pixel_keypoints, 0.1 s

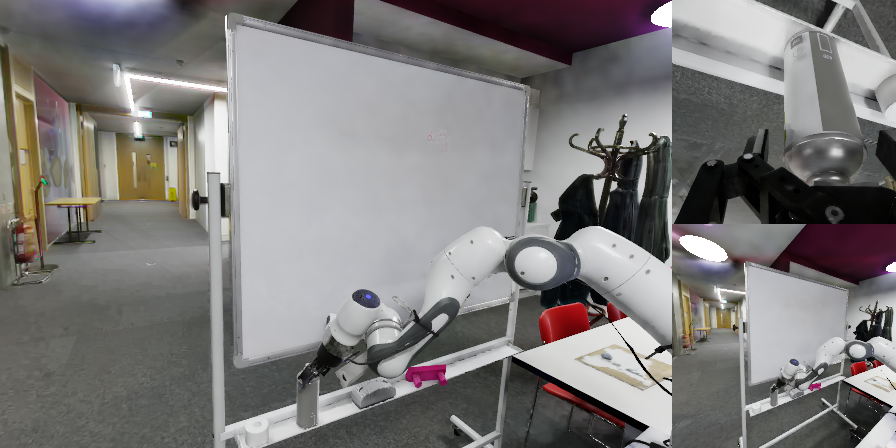R -69 452 986, -43 79 43, -63 8 -78, 88. Camera 652, 4 -99 -14

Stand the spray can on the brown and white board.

R490699505485724509458751503
